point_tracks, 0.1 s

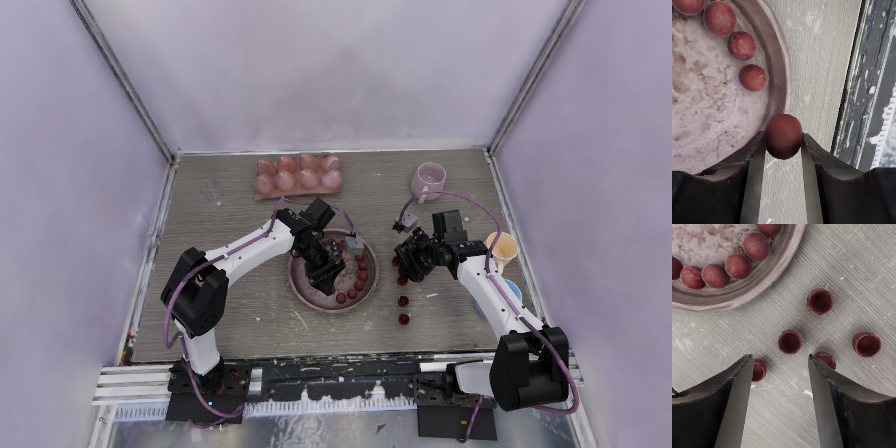R 189 109 955, -50 8 86, 69 -56 45, 47. L -19 161 940, 56 63 54, 15 56 -82, 30. Camera 1002, 0 -50 -86
0: (440.7, 265.7, 0.851)
1: (399.2, 272.7, 0.940)
2: (414.4, 257.2, 0.970)
10: (300.7, 258.6, 0.875)
11: (329.9, 292.1, 0.919)
12: (327.4, 278.8, 0.960)

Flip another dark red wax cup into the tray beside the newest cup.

0: (443.7, 261.1, 0.863)
1: (408.6, 273.7, 0.960)
2: (424.9, 259.0, 0.987)
10: (308.2, 265.1, 0.881)
11: (329.8, 295.6, 0.947)
12: (329.1, 282.1, 0.976)
